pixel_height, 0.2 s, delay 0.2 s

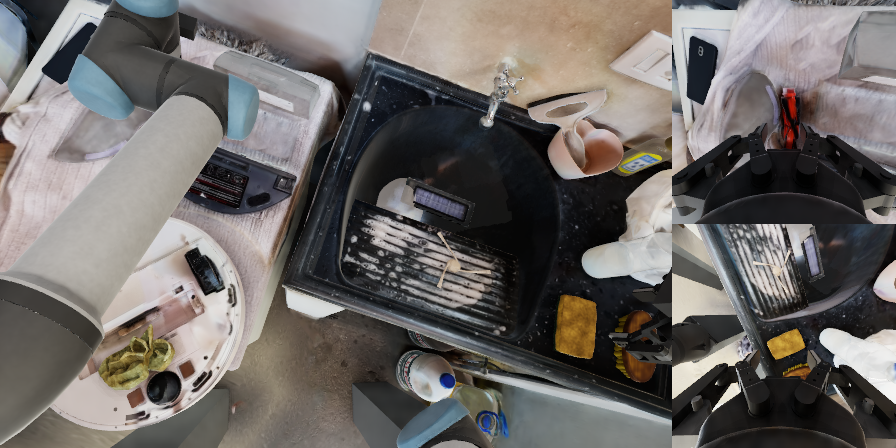R 521 575 8, 0 100 0, 63 0 78, 74. L -248 725 417, -20 98 3, 97 21 -16, 52. Camera 935, 11 97 24, 99 -12 0

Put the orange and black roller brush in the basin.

R631317360500500500501 L170108176500499500501
